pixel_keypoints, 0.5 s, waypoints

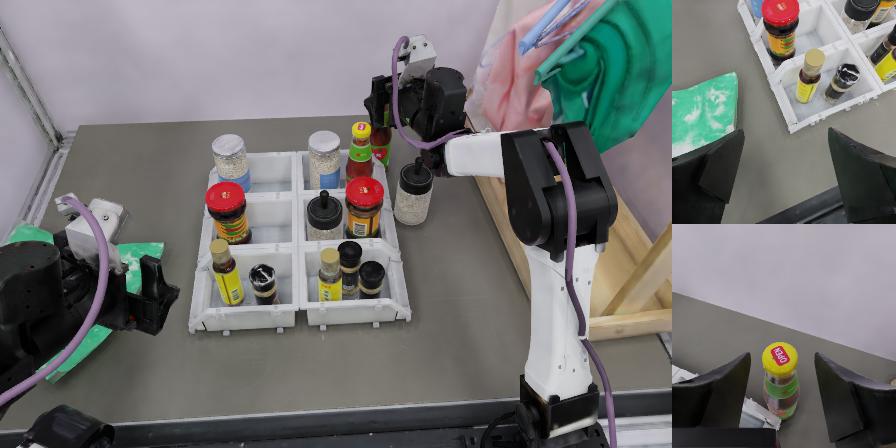R 91 -243 964, -43 -64 64, 90 -33 28, 66. L -255 75 673, 29 -39 87, 95 25 -20, 81. Camera 765, 0 -65 -76

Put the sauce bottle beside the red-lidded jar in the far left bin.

R578365515527327517563310515 L244664501344600500275570501
